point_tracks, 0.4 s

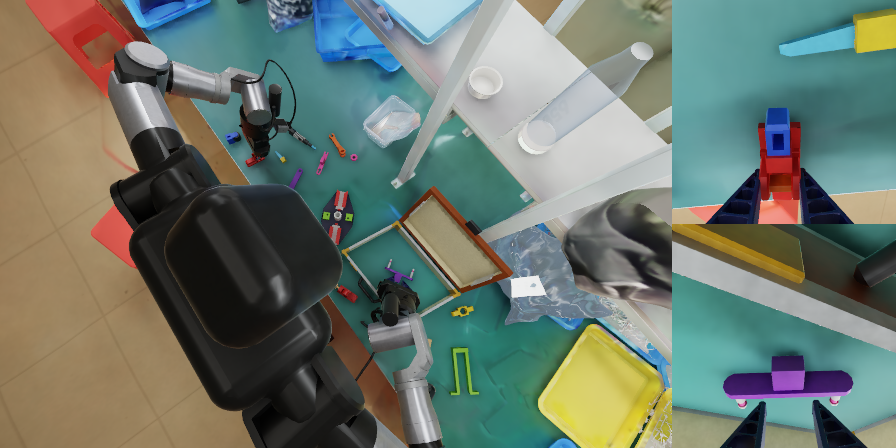R 193 179 983, 17 -17 97, -91 -39 9, 30. L -276 -239 1092, -18 32 93, 49 85 -20, 24. Camera 1044, 0 -23 -97
0: (398.5, 296.3, 0.867)
1: (405.2, 284.6, 0.981)
2: (390.3, 278.0, 0.985)
10: (254.2, 134.8, 0.980)
11: (259.2, 160.2, 1.087)
12: (253.6, 149.9, 1.096)

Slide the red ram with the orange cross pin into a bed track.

0: (398.6, 296.4, 0.867)
1: (405.2, 284.6, 0.981)
2: (390.4, 278.1, 0.986)
10: (252.7, 131.4, 0.962)
11: (256.3, 154.7, 1.072)
12: (253.8, 149.9, 1.076)
